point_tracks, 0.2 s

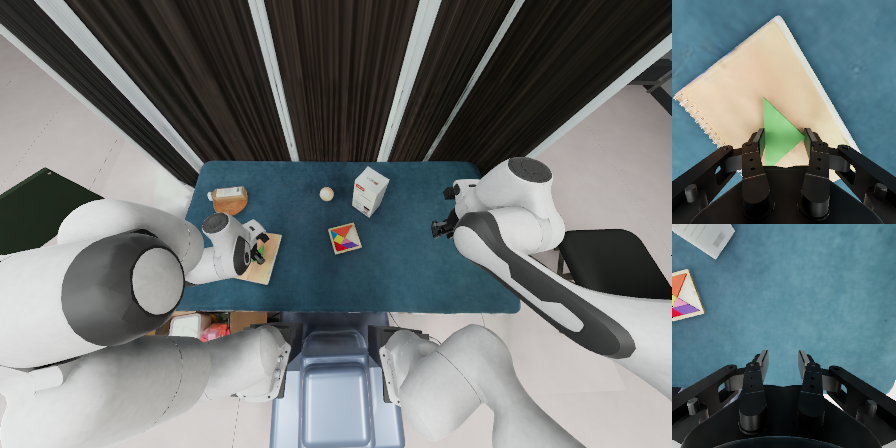R 343 33 679, 0 40 92, 100 -3 2, 36. L -321 130 868, 1 41 91, 73 62 -28, 45. Camera 879, 0 -40 -92
0: (464.6, 218.3, 0.569)
1: (434.9, 234.6, 0.679)
2: (452.4, 234.1, 0.680)
10: (245.8, 246.8, 0.759)
11: (262.4, 261.2, 0.859)
12: (252.4, 250.7, 0.877)

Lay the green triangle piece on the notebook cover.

10: (246.0, 246.6, 0.764)
11: (259.3, 257.5, 0.870)
12: (255.5, 253.6, 0.877)
